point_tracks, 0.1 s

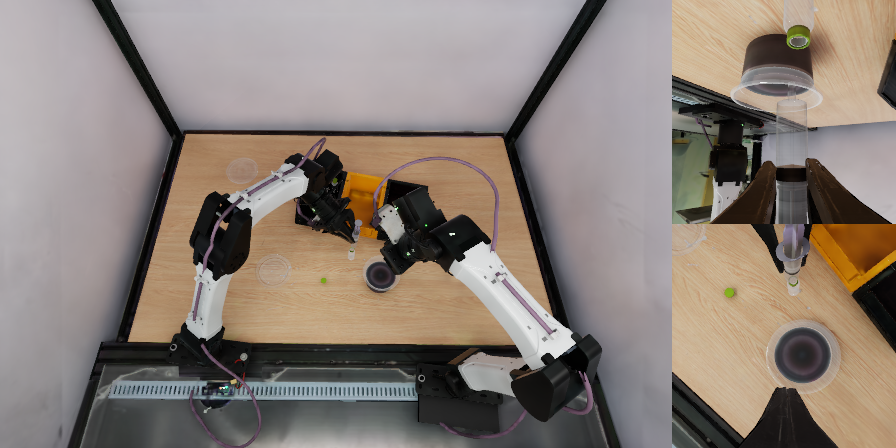R 117 65 825, -33 19 93, 74 -55 38, 0. L 41 32 940, 62 69 38, 53 -72 44, 15. Camera 968, 0 -49 -87
0: (416.5, 245.7, 0.714)
1: (384.9, 255.5, 0.822)
2: (391.1, 250.3, 0.829)
10: (322.1, 203.2, 0.894)
11: (355.6, 231.4, 0.947)
12: (348.6, 241.6, 0.932)

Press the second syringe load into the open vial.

0: (400.3, 232.7, 0.712)
1: (376.0, 246.5, 0.822)
2: (382.9, 242.0, 0.828)
10: (319.1, 202.2, 0.901)
11: (352.5, 232.1, 0.946)
12: (348.3, 237.9, 0.938)
